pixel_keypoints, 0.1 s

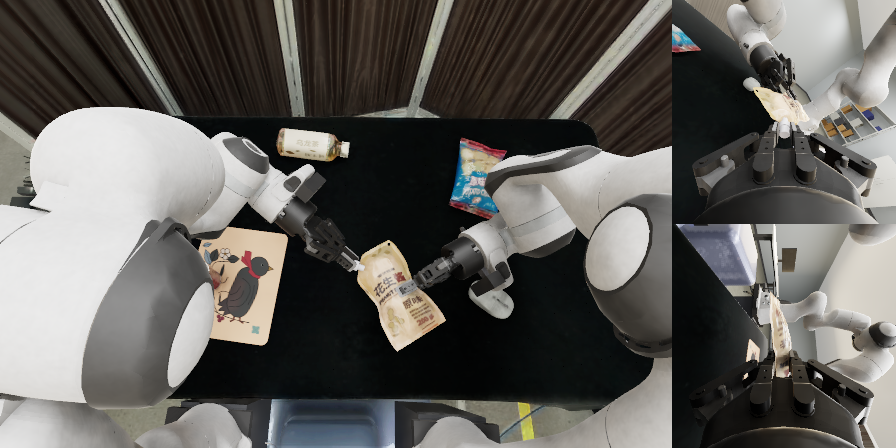R 132 125 696, -88 44 -18, 0 -37 -93, 16. L 22 68 712, 75 65 7, -22 36 -91, 18. Camera 853, 0 -37 -93

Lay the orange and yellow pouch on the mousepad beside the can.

R620555500568600489570596511 L467488513511552513512547492
